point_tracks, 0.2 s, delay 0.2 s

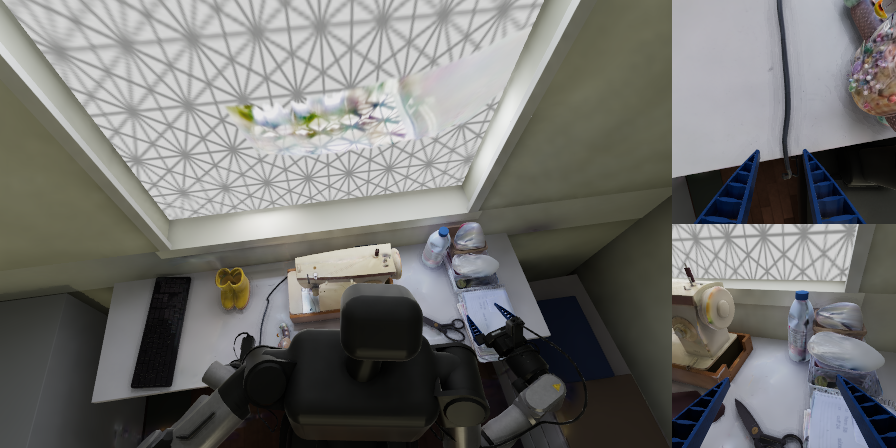R 473 285 1178, -36 -60 71, 93 -32 20, 101. L -292 511 1286, 2 22 98, 100 3 -3, 39. Camera 1422, -2 -52 -85
0: (509.4, 344.1, 1.092)
1: (467.2, 319.9, 1.166)
2: (499.1, 306.0, 1.190)
10: (243.4, 375.9, 1.169)
11: (261.0, 369.9, 1.285)
12: (244.4, 369.2, 1.287)

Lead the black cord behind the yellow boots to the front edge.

10: (244.5, 377.6, 1.183)
11: (261.7, 370.4, 1.300)
12: (245.6, 370.2, 1.301)
